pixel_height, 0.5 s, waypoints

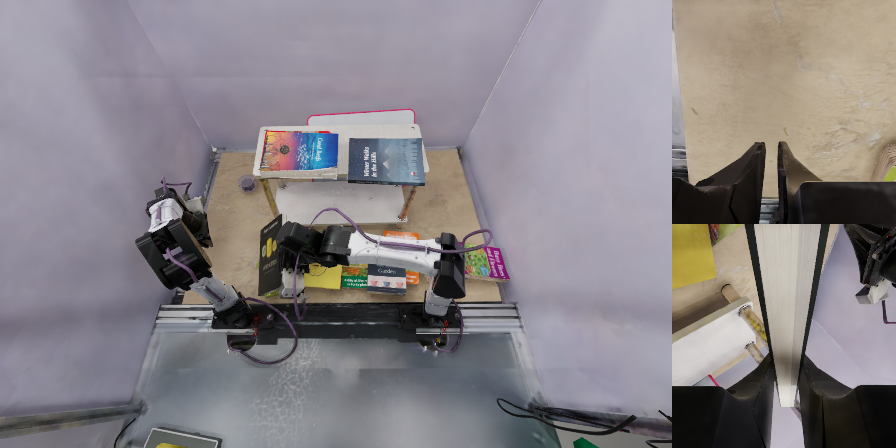R -160 719 332, -63 75 19, -78 -61 -13, 16. L -458 874 418, 6 98 18, 97 -10 23, 11. Camera 952, -1 87 49, 100 1 0

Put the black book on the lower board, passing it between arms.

R298237308506497527484 L224243114501504478509
